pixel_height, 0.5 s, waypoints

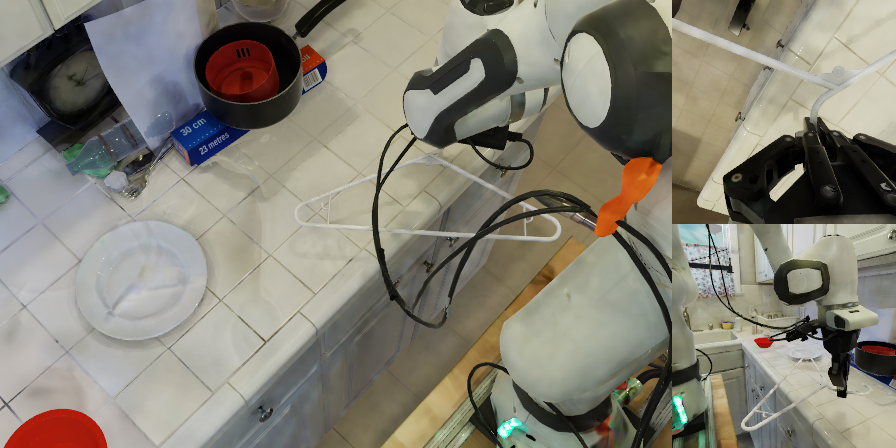R 179 969 708, -1 99 11, -99 -3 17, 7. Camera 1077, 0 87 49, 100 0 0

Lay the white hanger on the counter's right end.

R523062097496524499493
